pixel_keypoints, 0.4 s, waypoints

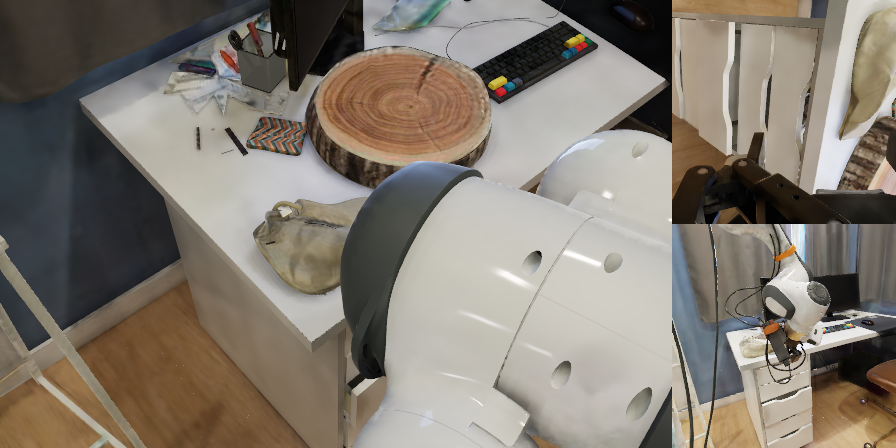R 210 136 980, -49 3 87, -53 -80 -27, 88. Camera 950, 0 -64 -77

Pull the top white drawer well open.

R683687701629673676618604653
